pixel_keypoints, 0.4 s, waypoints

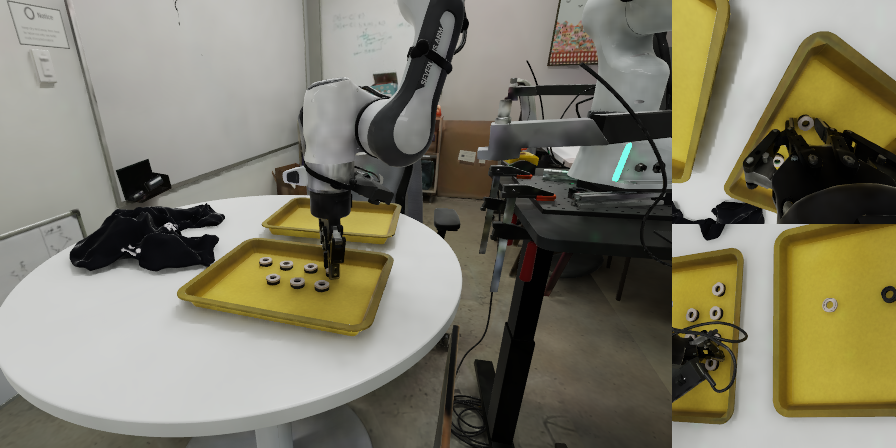R -9 87 691, 1 94 35, 22 34 -91, 39. Camera 342, -1 -93 -36

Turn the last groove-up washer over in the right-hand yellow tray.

R499456471496529491494550501
